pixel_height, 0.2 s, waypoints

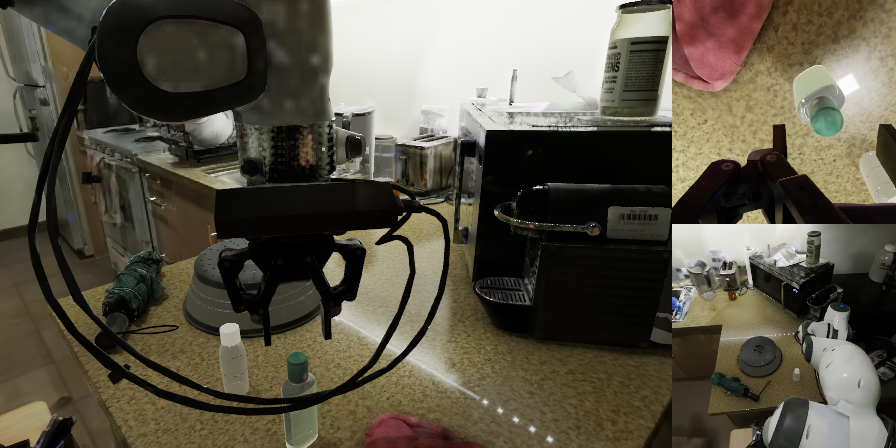R -47 262 397, 0 100 1, -99 0 -17, 56. Camera 409, -1 34 94, 100 2 0

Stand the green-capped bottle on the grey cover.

R297339138500500500499
